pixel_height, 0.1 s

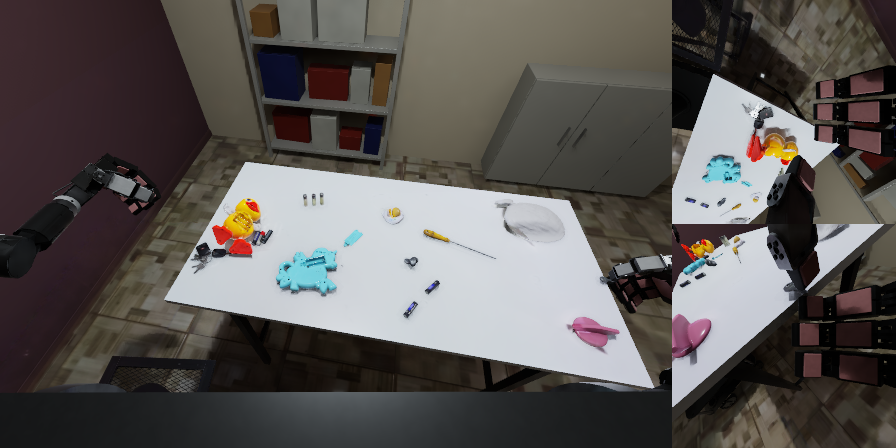R 779 745 404, -42 19 89, 25 96 -9, 9, tips -21 94 158, -33 106 136, -39 119 107, -36 138 82. L -479 538 531, 75 4 66, 46 -73 -49, 50, tips -24 -98 157, -28 -149 164, -34 -170 139, -32 -188 111. Base. Camera 738, 0 77 64, 100 0 0

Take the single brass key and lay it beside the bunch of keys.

R612277011500500501499t500500500m500500500r500500500 L159198203494503493499t500500500m500500500r500500500 B500500500
